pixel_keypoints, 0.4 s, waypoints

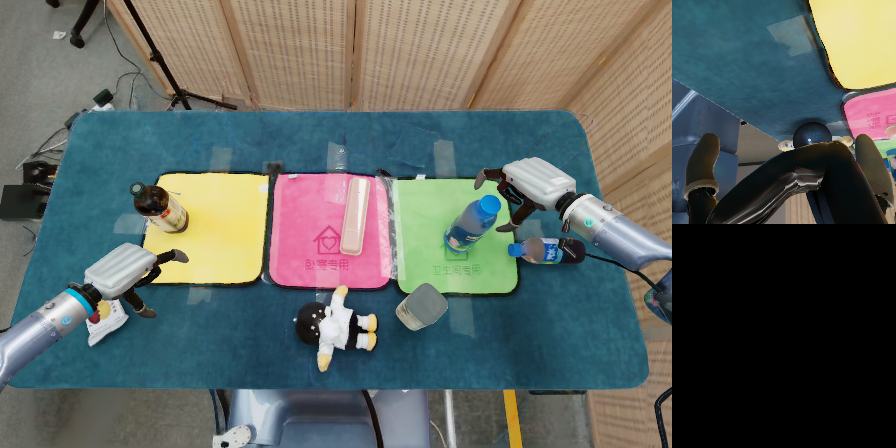R 295 -32 705, -66 47 59, -34 -88 32, 82, tips -35 83 125, -43 151 134, -48 85 91, -60 85 75, -70 83 58. L -334 124 730, 64 52 56, 42 -85 31, 98, tips 37 67 134, 49 159 134, 49 82 87, 57 80 67, 73 82 57. Camera 856, 0 -34 -94

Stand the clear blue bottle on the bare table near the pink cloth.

R714427505656488519648466489t505512487i498480500 L273551500
